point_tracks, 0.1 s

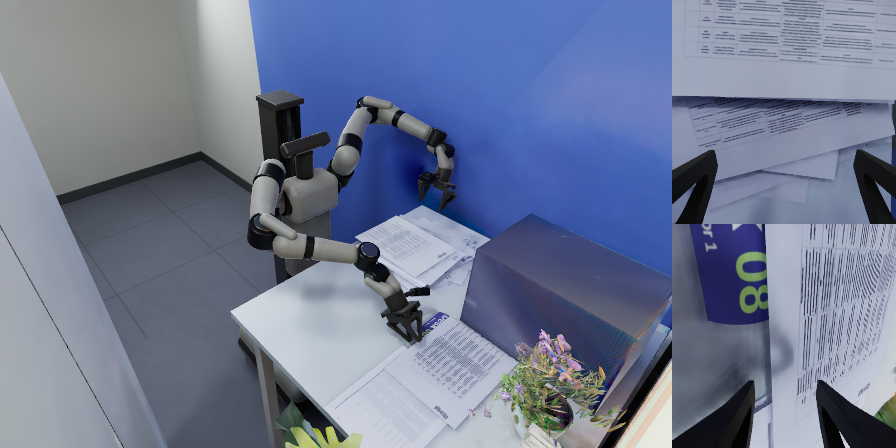R 208 304 1153, 43 90 3, 50 -21 -84, 38. L 340 -74 1538, -31 91 27, -66 -42 62, 87. Base. Camera 933, 0 -83 -56
0: (394.2, 297.2, 1.149)
1: (406.5, 337.1, 1.177)
2: (420.7, 337.3, 1.128)
10: (443.9, 171.9, 1.505)
11: (419.4, 197.8, 1.571)
12: (443.3, 209.4, 1.505)
base: (0.000, 0.000, 0.000)

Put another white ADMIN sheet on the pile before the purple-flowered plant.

0: (393.0, 290.7, 1.150)
1: (405.5, 330.6, 1.178)
2: (419.9, 330.3, 1.130)
10: (443.9, 171.9, 1.505)
11: (419.1, 197.7, 1.573)
12: (443.6, 209.6, 1.504)
